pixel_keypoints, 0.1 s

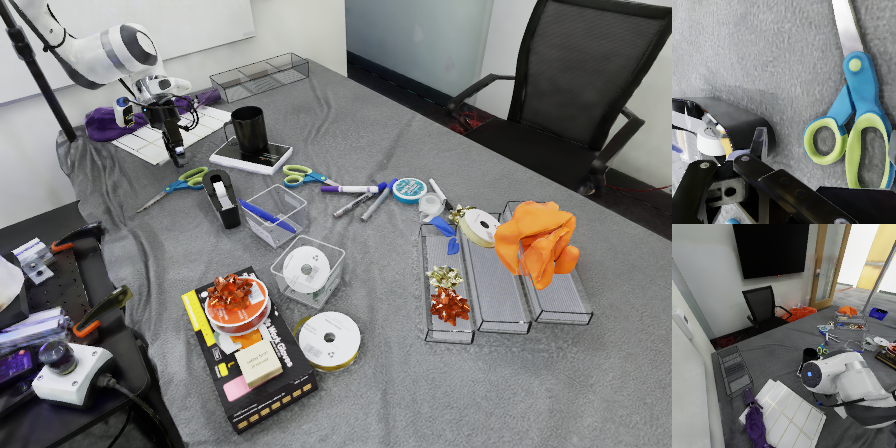R -377 -136 1015, 33 94 7, -40 7 91, 88. Camera 607, -5 -74 -67

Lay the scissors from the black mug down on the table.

R330346505348409509346422502
